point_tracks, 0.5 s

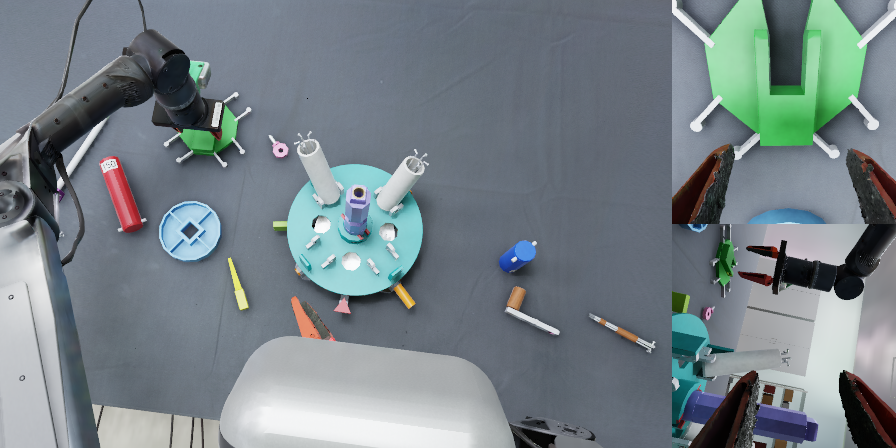R -41 117 842, -46 -84 29, -20 -22 -96, 41. L -234 -154 1041, 2 26 97, 99 12 -5, 59. Camera 1027, 0 -26 -96
0: (347.0, 388.4, 0.808)
1: (311.3, 310.5, 0.871)
2: (300.7, 306.8, 0.813)
10: (180.5, 101.5, 0.925)
11: (221.7, 136.0, 1.039)
12: (176.3, 131.0, 1.042)

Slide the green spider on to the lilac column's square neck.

0: (347.0, 388.3, 0.808)
1: (311.4, 310.5, 0.872)
2: (300.5, 306.7, 0.813)
10: (182.0, 102.9, 0.929)
11: (222.0, 137.1, 1.044)
12: (175.8, 132.5, 1.046)
